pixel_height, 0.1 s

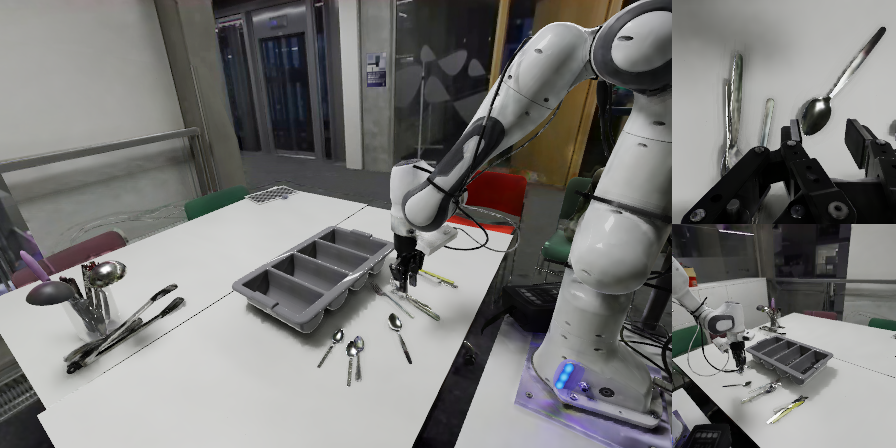R 170 541 747, 3 100 -6, -72 -2 -69, 40. Camera 689, -2 42 91, 100 6 0

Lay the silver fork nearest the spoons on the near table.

R407289110503510500501
